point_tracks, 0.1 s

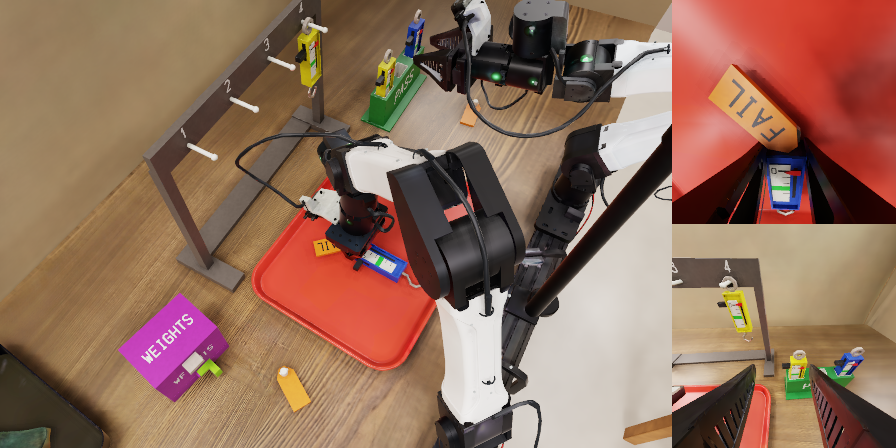R 152 -287 811, -80 -34 49, 56 -72 42, 55. L 35 40 880, 0 52 86, 53 -73 44, 36. Camera 794, 0 -51 -86
0: (497.7, 63.7, 0.752)
1: (416.8, 63.9, 0.795)
2: (438.5, 38.2, 0.826)
10: (358.4, 210.3, 0.778)
11: (363.6, 234.9, 0.893)
12: (347.6, 258.4, 0.868)

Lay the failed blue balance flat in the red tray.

0: (480.5, 64.1, 0.742)
1: (398.6, 60.7, 0.778)
2: (421.2, 34.0, 0.810)
10: (358.5, 210.3, 0.778)
11: (365.9, 231.5, 0.896)
12: (345.1, 262.1, 0.864)
